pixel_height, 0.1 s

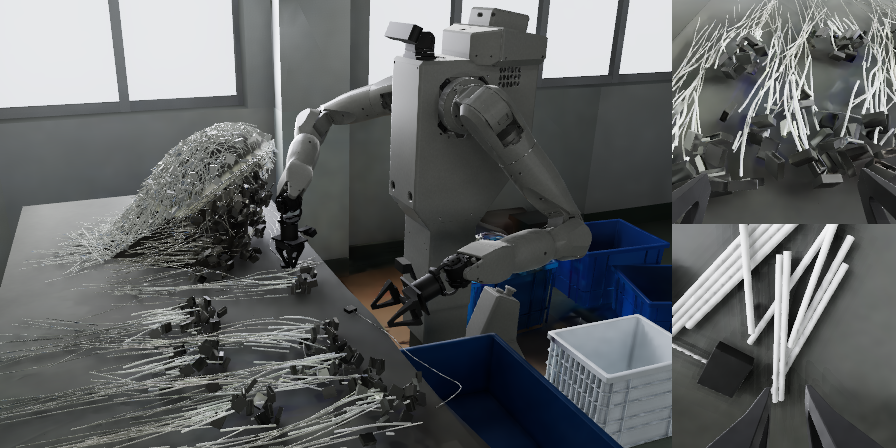R -147 846 1939, 1 100 0, 72 -1 -69, 21. L 112 726 1371, -86 38 -33, -35 2 94, 89. Camera 872, 0 34 94, 100 0 0

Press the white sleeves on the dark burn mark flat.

R290265024501500501501 L384314146
